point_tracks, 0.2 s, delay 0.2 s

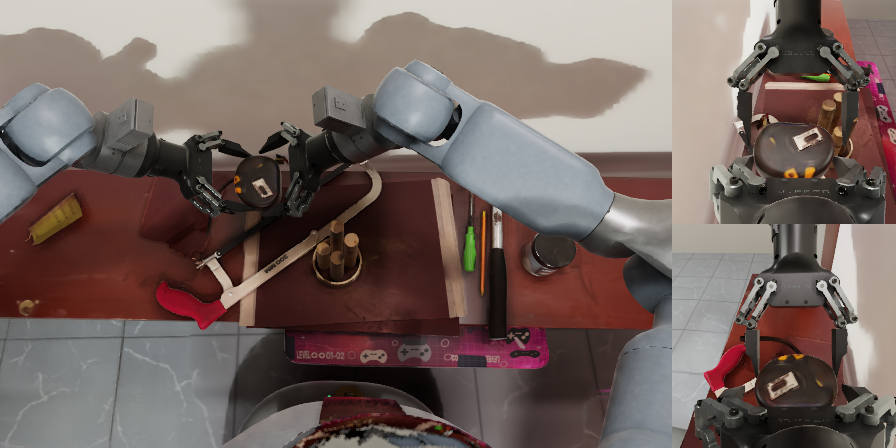R -116 -61 855, -71 28 64, -8 -94 32, 103. L -131 -63 859, 71 17 68, 7 95 -32, 86. Camera 993, 0 -32 -95
0: (314.5, 156.3, 0.778)
1: (262.8, 221.8, 0.835)
2: (259.7, 148.7, 0.875)
10: (182.4, 164.0, 0.777)
11: (252.8, 215.2, 0.842)
12: (251.0, 152.5, 0.876)

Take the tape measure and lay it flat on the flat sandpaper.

0: (331.1, 147.4, 0.759)
1: (277.1, 214.8, 0.817)
2: (273.7, 140.2, 0.857)
10: (182.4, 164.2, 0.777)
11: (252.4, 203.2, 0.848)
12: (251.4, 164.2, 0.869)
